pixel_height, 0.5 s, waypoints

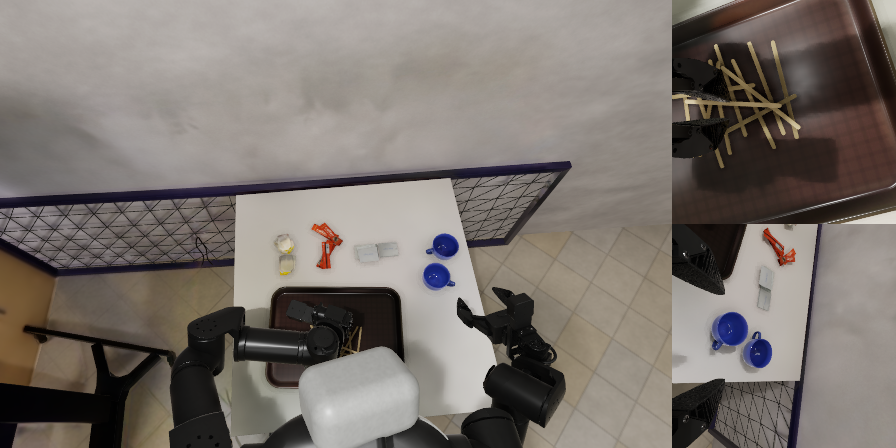R 358 1071 319, -22 59 78, 96 -1 28, 92. L -16 1269 233, 0 100 0, 36 0 93, 17. Camera 1316, -1 90 44, 100 1 0

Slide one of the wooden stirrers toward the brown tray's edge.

L335341041500499500499
